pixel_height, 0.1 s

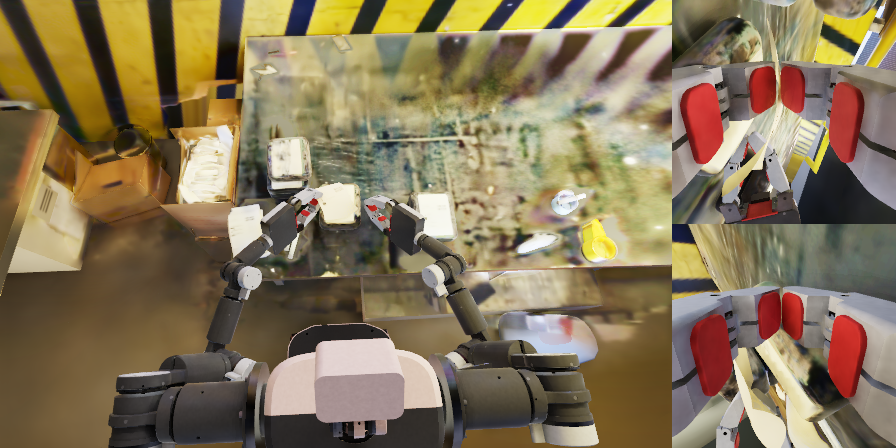R 124 1207 557, -55 48 68, 1 83 -56, 12. L -53 1141 558, 59 32 74, 1 -92 38, 10. Camera 1251, 0 93 36, 100 0 0

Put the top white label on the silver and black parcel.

R368202046501500500501 L320194107500499500499
